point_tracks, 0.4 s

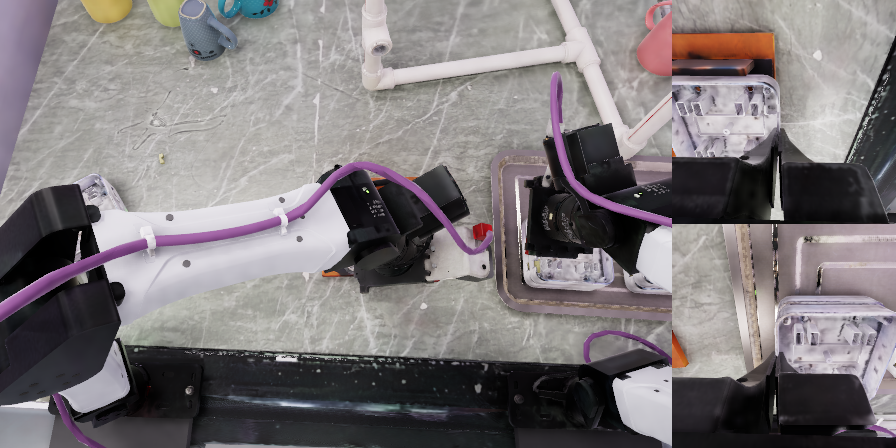R 277 24 680, 5 -3 100, 100 6 -5, 2. L 63 64 661, 33 29 90, 1 95 -31, 2. Camera 706, -2 -34 -94
0: (570.3, 248.1, 0.560)
1: (525.4, 240.7, 0.681)
2: (541.6, 241.7, 0.679)
10: (356.1, 249.3, 0.554)
11: (382.5, 278.6, 0.658)
12: (381.9, 262.7, 0.665)

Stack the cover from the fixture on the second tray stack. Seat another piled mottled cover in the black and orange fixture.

0: (570.2, 248.1, 0.560)
1: (515.3, 240.0, 0.681)
2: (551.6, 242.2, 0.679)
10: (356.6, 249.3, 0.556)
11: (383.7, 278.1, 0.660)
12: (383.2, 263.8, 0.667)
